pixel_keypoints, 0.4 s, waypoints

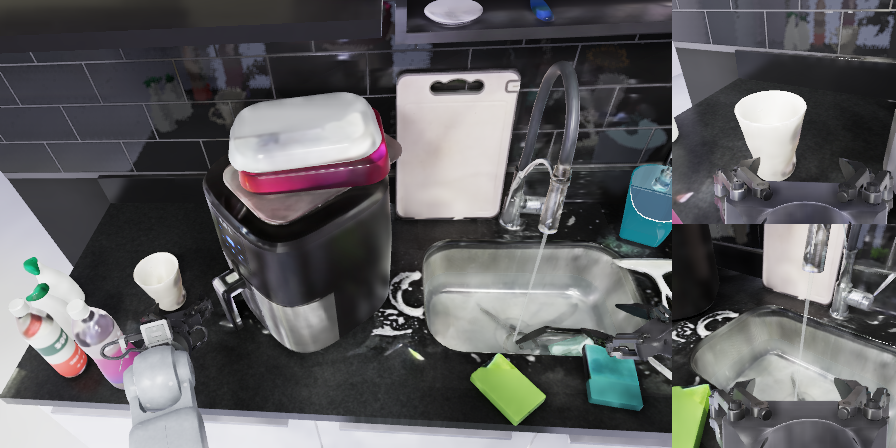R 470 167 867, -38 -11 92, 86 -41 30, 89. L -324 156 1016, -22 -31 93, 96 -25 14, 89. Camera 899, -8 -69 -72

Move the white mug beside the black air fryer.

L339640547358590544309622530
